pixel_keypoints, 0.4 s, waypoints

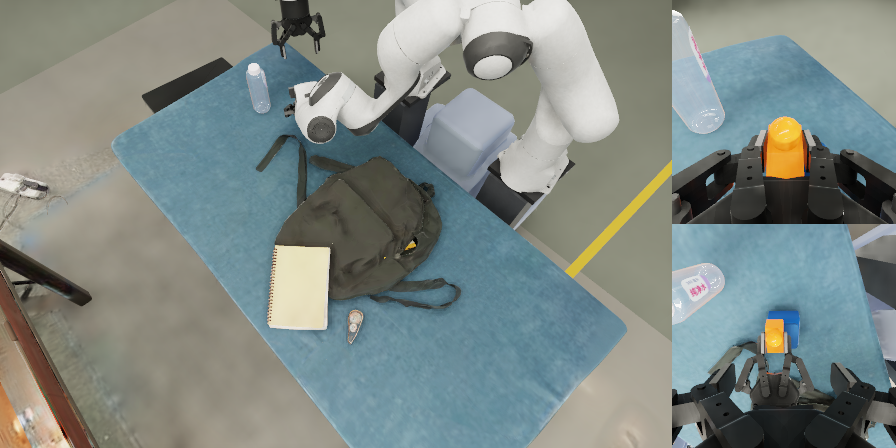R -101 -487 1226, 6 68 73, 97 -21 11, 85. L -102 -371 1327, -20 -44 88, 97 -22 11, 29. Camera 1093, 0 -46 -89

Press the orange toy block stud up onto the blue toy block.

R459180500446250500484241500 L472335503470322501463323504
